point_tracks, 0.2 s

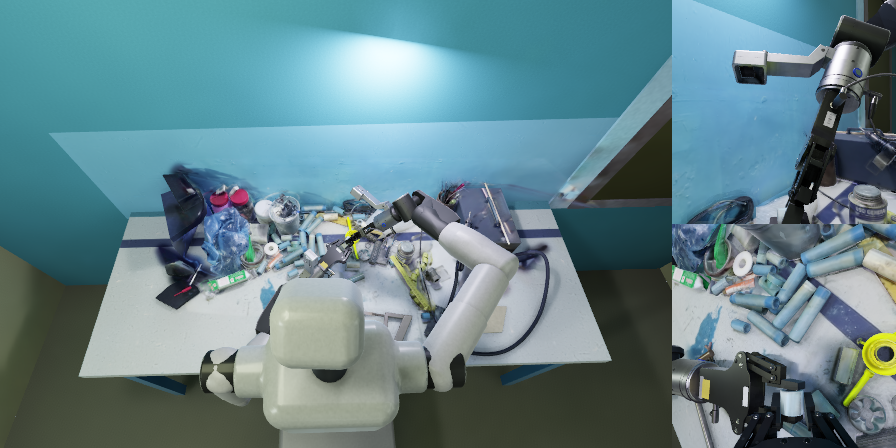R 51 56 1283, -62 43 66, 60 -28 75, 21. L 42 64 1290, 71 -65 28, 70 60 -38, 20. Camera 1268, -1 -53 -85
0: (374.4, 225.3, 1.204)
1: (347.3, 241.8, 1.268)
2: (354.0, 238.2, 1.298)
10: (323.2, 265.6, 1.256)
11: (352.0, 246.0, 1.283)
12: (343.7, 238.8, 1.298)

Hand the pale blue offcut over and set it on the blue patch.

0: (374.5, 225.4, 1.204)
1: (349.1, 240.9, 1.275)
2: (352.4, 239.2, 1.290)
10: (323.3, 265.6, 1.256)
11: (350.0, 244.2, 1.286)
12: (345.9, 240.7, 1.294)
